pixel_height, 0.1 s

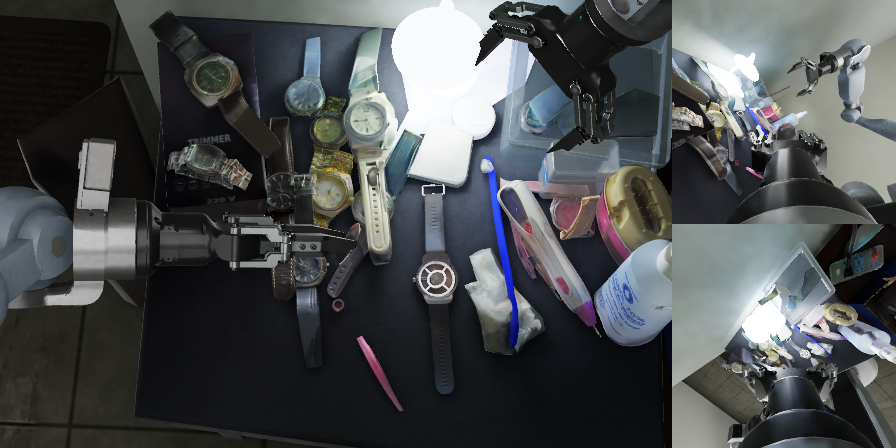R 165 881 392, -34 94 -6, 62 18 -76, 103. L 4 928 276, 98 20 5, 20 -88 -44, 43. Camera 1101, 0 95 30, 100 0 0

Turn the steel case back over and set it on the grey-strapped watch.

R513108219499500500501 L359252154516507524496
